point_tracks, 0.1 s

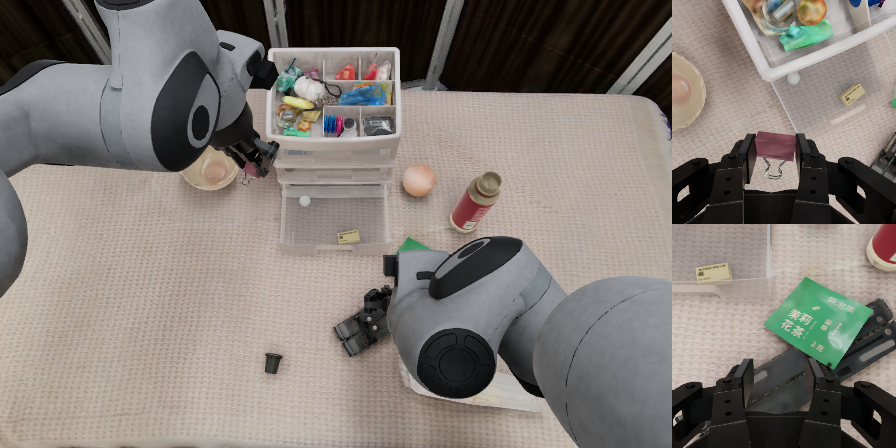R 107 111 755, -1 -5 100, 100 -1 1, 40. L -128 -93 705, 14 34 93, 89 38 -27, 30. Camera 839, -1 -37 -93
0: (415.6, 310.4, 0.635)
1: (383.7, 292.9, 0.755)
2: (421.0, 292.5, 0.755)
10: (222.2, 118.0, 0.593)
11: (265.4, 167.8, 0.698)
12: (237.4, 156.4, 0.711)

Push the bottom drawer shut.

0: (387.7, 298.2, 0.656)
1: (362.4, 283.6, 0.776)
2: (398.8, 283.6, 0.775)
10: (188.9, 99.1, 0.568)
11: (238.1, 151.3, 0.673)
12: (217.3, 147.3, 0.683)
